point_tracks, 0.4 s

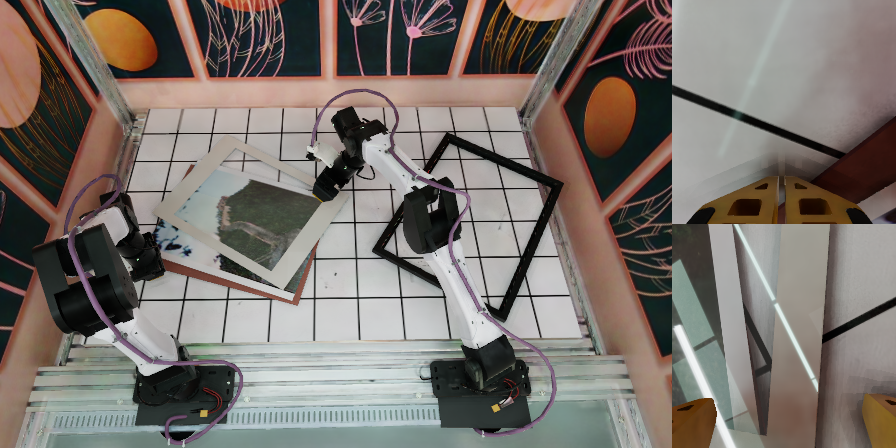R -27 -101 1129, -49 39 78, 42 -67 61, 73. L -422 110 1014, -1 47 88, -44 -79 42, 0. Camera 948, 0 -50 -87
0: (349.5, 162.0, 1.035)
1: (317.8, 196.5, 1.100)
2: (333.3, 174.4, 1.157)
10: (135.6, 249.2, 0.909)
11: (155.1, 267.3, 1.019)
12: (157.3, 274.5, 1.010)

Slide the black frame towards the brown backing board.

0: (346.3, 167.8, 1.031)
1: (316.7, 204.4, 1.094)
2: (331.9, 182.4, 1.152)
10: (136.2, 248.5, 0.910)
11: (155.8, 267.6, 1.019)
12: (158.1, 274.7, 1.010)
